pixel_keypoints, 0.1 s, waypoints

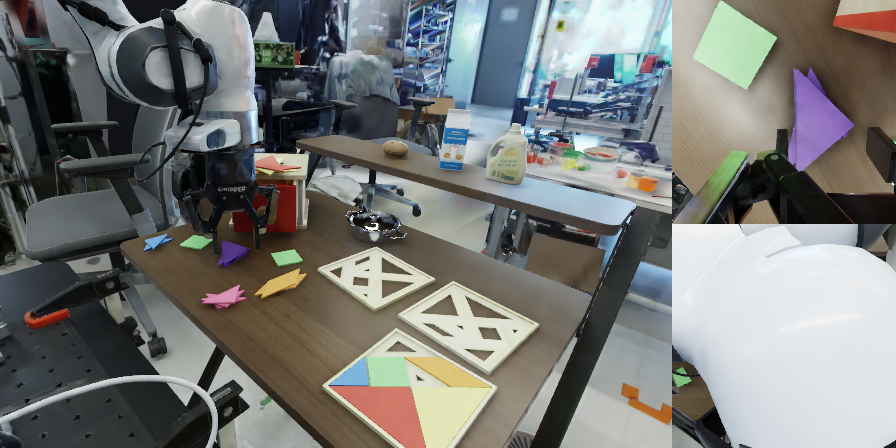R -163 35 631, -3 92 40, 95 -9 30, 61. Camera 318, 4 -91 -41

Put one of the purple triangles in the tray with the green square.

R396427503374536504427528506
